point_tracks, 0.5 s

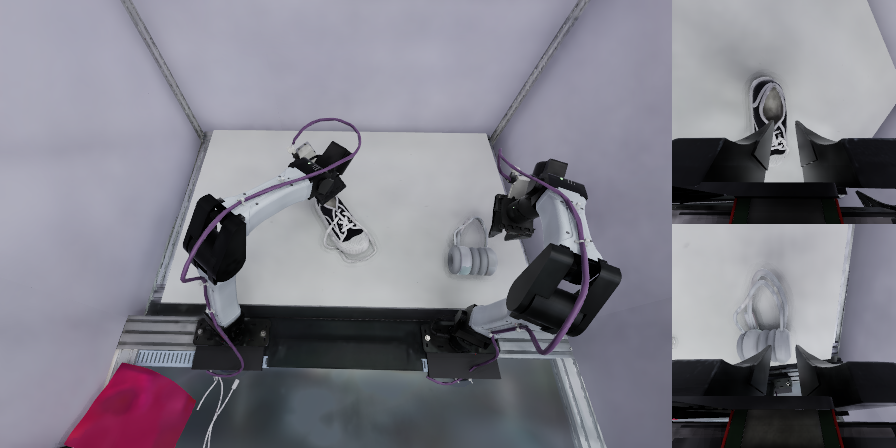R 453 26 810, 6 22 97, 98 18 -11, 40. L -15 -99 881, -1 -16 99, 79 -60 -9, 36. Camera 851, -1 -49 -87
0: (524.1, 223.8, 0.693)
1: (488.6, 231.4, 0.813)
2: (510.9, 235.5, 0.807)
10: (331.0, 193.4, 0.762)
11: (338.4, 185.2, 0.878)
12: (323.8, 196.6, 0.883)

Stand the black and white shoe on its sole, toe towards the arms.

0: (524.1, 223.8, 0.693)
1: (488.5, 231.4, 0.813)
2: (511.0, 235.5, 0.807)
10: (331.7, 194.6, 0.779)
11: (339.5, 186.9, 0.894)
12: (325.3, 197.7, 0.900)
